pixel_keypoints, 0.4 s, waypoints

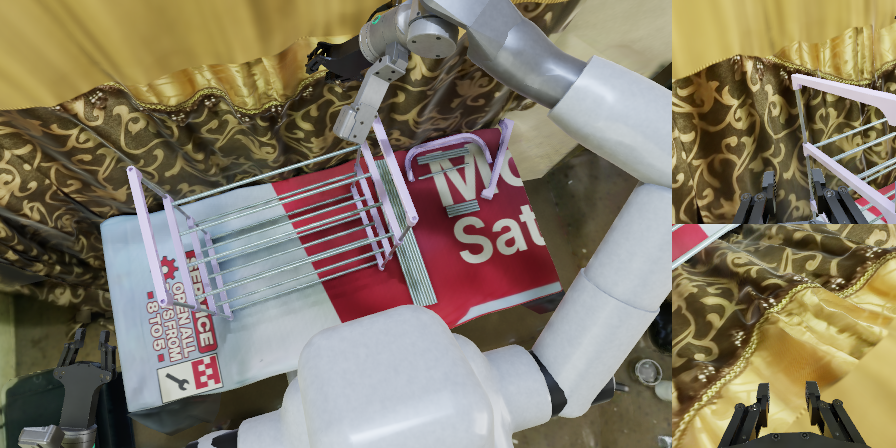R -24 -247 746, -56 -2 83, -81 -19 -55, 31. L -396 183 746, 9 -98 18, 99 10 6, 30. Camera 1231, 0 -24 -97

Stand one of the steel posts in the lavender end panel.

R595238604566283597542259607 L245783500276669500242665500
